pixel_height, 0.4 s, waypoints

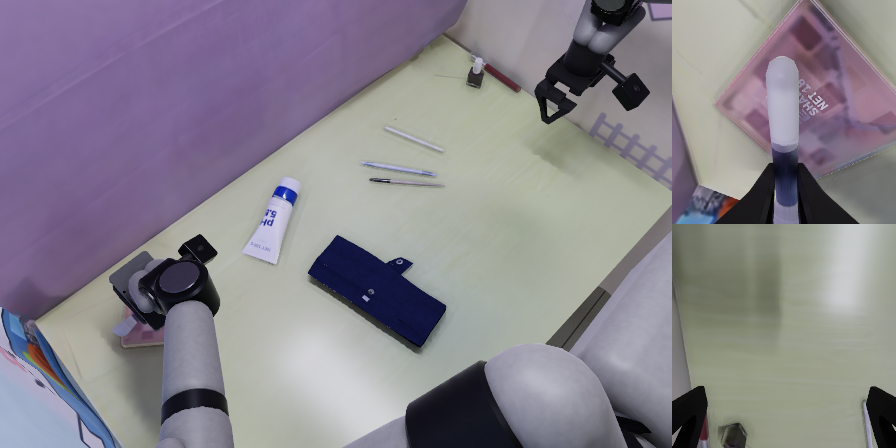R 392 737 678, 0 100 0, -69 0 -73, 88. L -290 824 341, -32 94 14, 68 33 -65, 13. Camera 889, 0 86 51, 100 0 0

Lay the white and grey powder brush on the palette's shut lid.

R562102153500500501502 L149301066502501500494
